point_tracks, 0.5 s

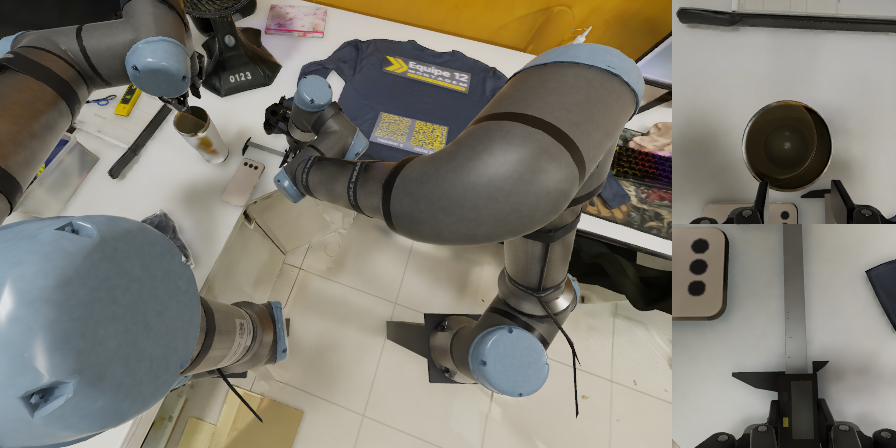R -132 -212 856, -28 19 94, 36 -89 29, 28. L -346 -292 653, -28 19 94, 36 -89 29, 46. Camera 759, -1 -31 -95
0: (299.8, 137.5, 0.743)
1: (290.6, 162.5, 0.849)
2: (296.8, 149.9, 0.863)
10: (177.8, 64.2, 0.540)
11: (197.9, 91.3, 0.662)
12: (183.7, 112.1, 0.643)

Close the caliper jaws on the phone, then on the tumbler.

0: (310.9, 136.4, 0.719)
1: (293.9, 161.1, 0.819)
2: (301.8, 145.2, 0.836)
10: (252.4, 93.8, 0.600)
11: (258.2, 113.5, 0.722)
12: (246.8, 133.4, 0.703)
